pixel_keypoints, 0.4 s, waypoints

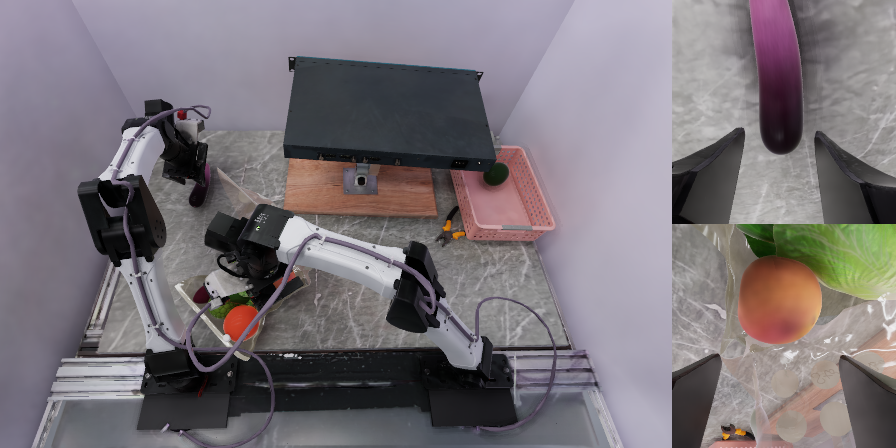R -126 101 770, -17 42 89, -57 -78 25, 87. L -391 -121 969, 4 15 99, 99 10 -5, 53. Camera 855, 2 -52 -86

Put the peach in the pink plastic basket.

R432553492458596510419547494 L337414500371436500345432500
